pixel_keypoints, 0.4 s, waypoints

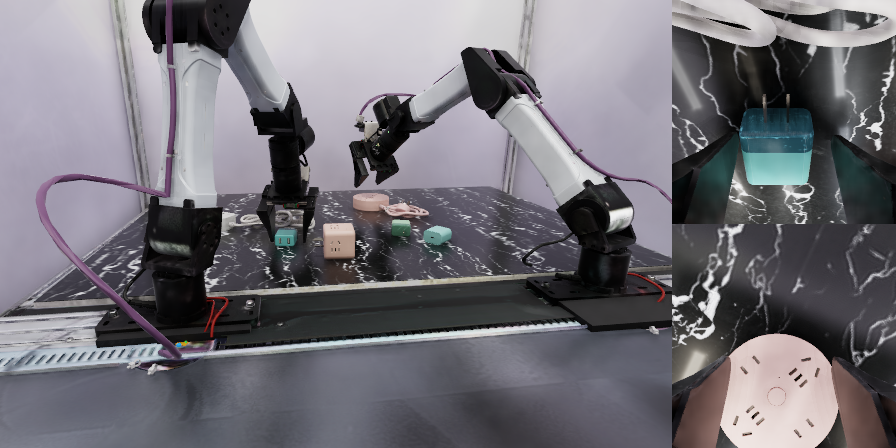R 89 -124 1103, -42 38 83, 85 -16 50, 70. L -99 20 817, 2 85 53, 100 1 -6, 65. Camera 282, 0 -95 -30

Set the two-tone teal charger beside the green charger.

R550404514513435509540430515 L448437500474515500432514500
